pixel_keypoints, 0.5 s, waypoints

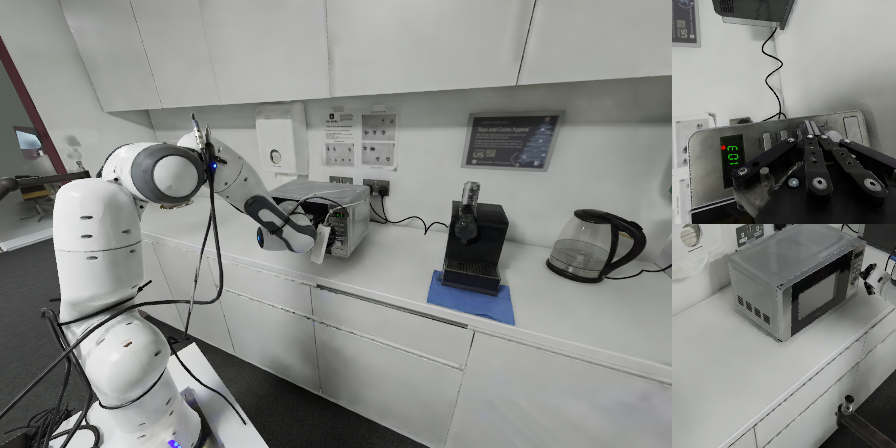R 19 54 1021, 77 2 64, -22 95 23, 0. Camera 594, -4 -91 -41

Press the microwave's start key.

R483519513507513511505523513
